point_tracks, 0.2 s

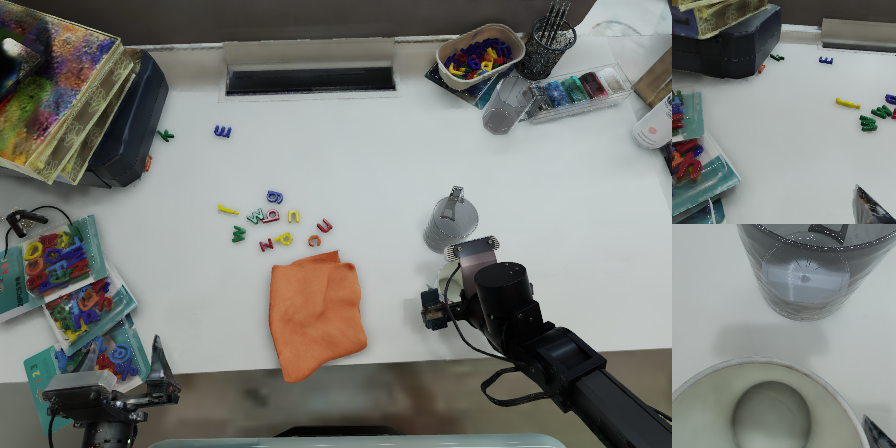R 198 100 706, -14 -23 96, 97 -21 9, 87. L -302 177 615, -9 -83 55, 99 -10 1, 88. Camera 755, 0 -37 -93
0: (492.4, 316.8, 0.591)
1: (425.5, 292.1, 0.702)
2: (487.6, 277.3, 0.711)
10: (108.0, 440.5, 0.550)
11: (162.4, 343.7, 0.616)
12: (87.0, 351.5, 0.615)

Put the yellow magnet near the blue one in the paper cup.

0: (501.8, 319.5, 0.561)
1: (430.3, 293.3, 0.671)
2: (495.1, 277.7, 0.681)
10: (108.0, 440.5, 0.550)
11: (162.4, 343.6, 0.616)
12: (86.9, 351.5, 0.615)
